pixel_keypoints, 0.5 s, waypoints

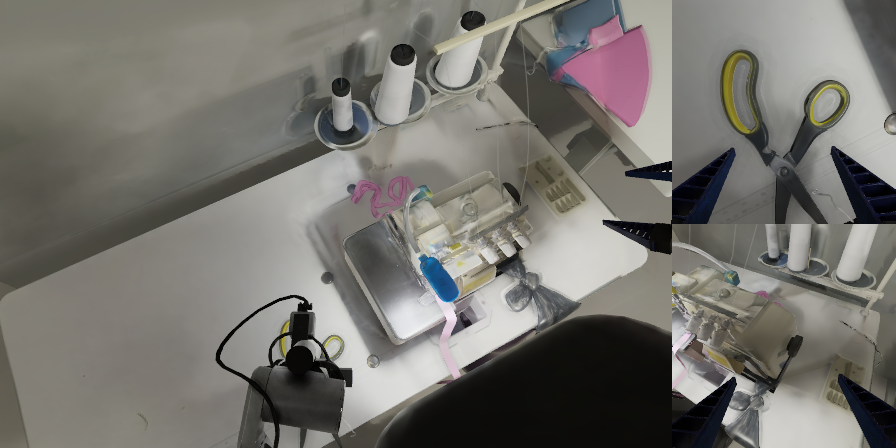R 457 -43 726, -67 -17 72, 55 -76 33, 103. L -52 275 855, 1 14 99, 100 2 -1, 97. Camera 924, 0 -39 -92

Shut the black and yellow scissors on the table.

L468738517493718515453718515
